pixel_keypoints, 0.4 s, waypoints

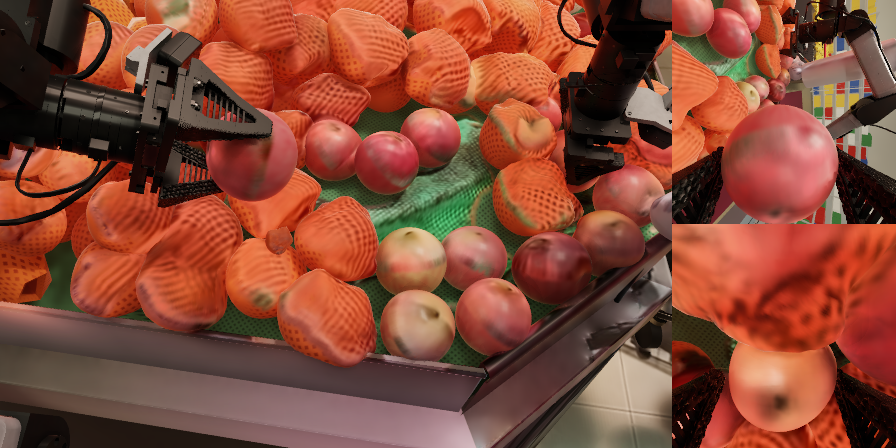R 318 -98 712, 5 52 85, -17 84 -51, 94. L -82 -62 472, 91 17 37, 41 -43 -81, 86. Camera 548, -3 -63 -78

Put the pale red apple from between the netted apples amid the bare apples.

R769302507731354503736447509 L263348500424350510395435491
